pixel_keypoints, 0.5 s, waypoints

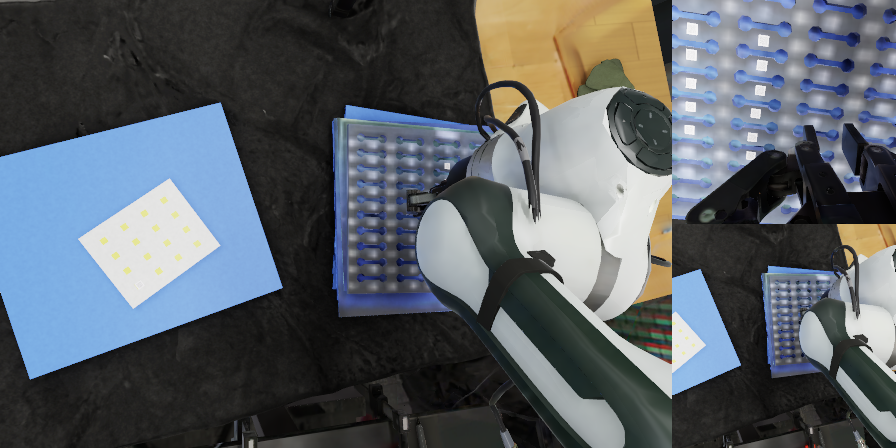R 124 -24 681, -28 10 95, -95 14 -29, 21. Camera 720, 26 -8 -96

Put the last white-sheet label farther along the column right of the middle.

R464529385462525408429547405
